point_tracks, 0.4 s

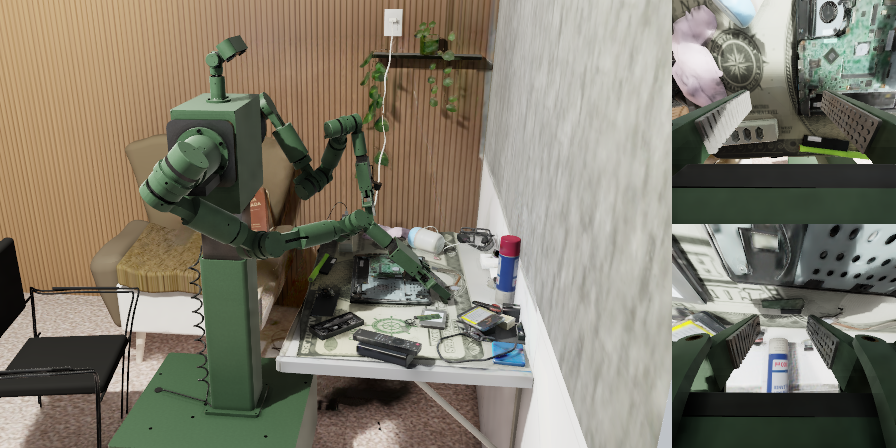R 323 198 1910, 74 62 25, -3 -35 94, 58. L 124 -15 2196, 17 93 32, -11 34 -93, 81. Camera 874, 0 -94 -34
0: (415.3, 265.9, 1.879)
1: (446.3, 295.8, 1.873)
2: (441.4, 284.3, 1.946)
10: (366.4, 186.7, 2.157)
11: (371.1, 224.9, 2.149)
12: (372.8, 214.9, 2.243)

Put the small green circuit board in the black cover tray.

0: (415.6, 267.6, 1.880)
1: (446.6, 297.7, 1.874)
2: (441.5, 285.8, 1.948)
10: (366.4, 186.8, 2.157)
11: (371.1, 225.0, 2.148)
12: (372.7, 214.9, 2.244)
